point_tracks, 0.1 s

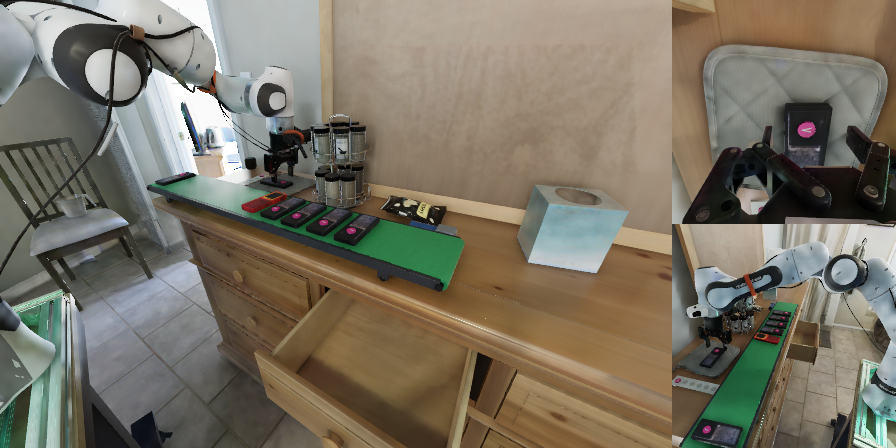R -192 -164 952, -5 85 52, -55 41 -73, 80. Camera 335, -4 -88 -47
0: (281.2, 145.4, 0.889)
1: (292.3, 175.0, 0.988)
2: (273.1, 182.8, 0.915)

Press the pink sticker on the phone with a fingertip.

0: (280.8, 145.4, 0.888)
1: (291.8, 175.1, 0.987)
2: (272.6, 182.9, 0.914)
